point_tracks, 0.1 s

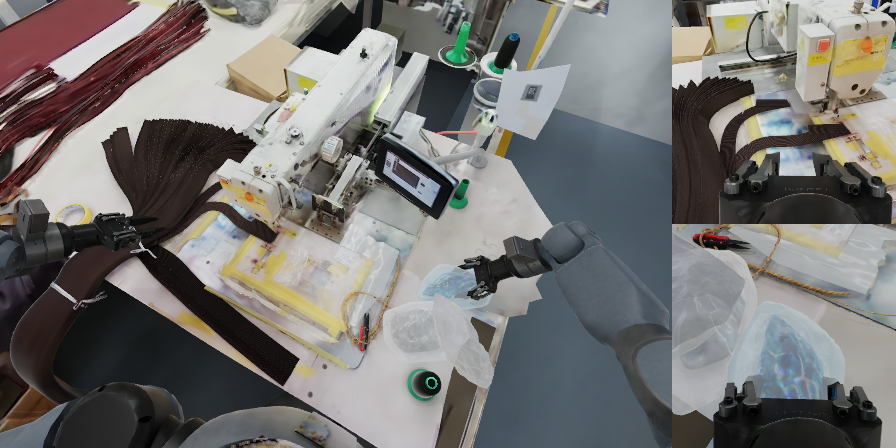R 309 164 888, -55 41 73, 2 -86 50, 59. L -424 1 790, 57 -17 81, 70 62 -36, 35. Camera 862, 0 -50 -87
0: (492.8, 271.8, 0.800)
1: (455.0, 300.3, 0.868)
2: (450.3, 271.9, 0.908)
10: (98.5, 233.9, 0.693)
11: (162.4, 231.6, 0.780)
12: (150.7, 217.1, 0.800)

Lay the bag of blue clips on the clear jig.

0: (495.1, 267.1, 0.771)
1: (454.4, 288.9, 0.849)
2: (452.1, 274.8, 0.868)
10: (98.7, 234.0, 0.694)
11: (162.6, 231.7, 0.780)
12: (150.7, 217.0, 0.800)
